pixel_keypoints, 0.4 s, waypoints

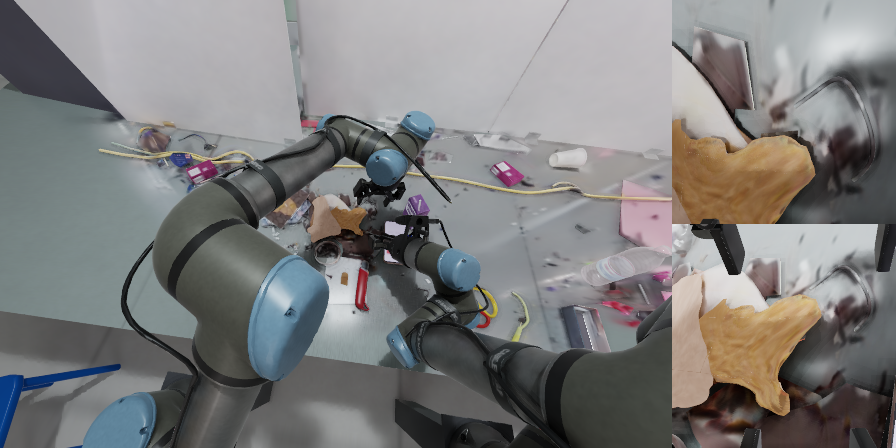R 129 39 768, -37 -19 91, 93 2 38, 46. L 115 -66 817, -22 49 84, 97 5 23, 88. Camera 764, 0 -49 -87

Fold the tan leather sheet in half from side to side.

R565535500531519498552519502 L549438515543473508524470517
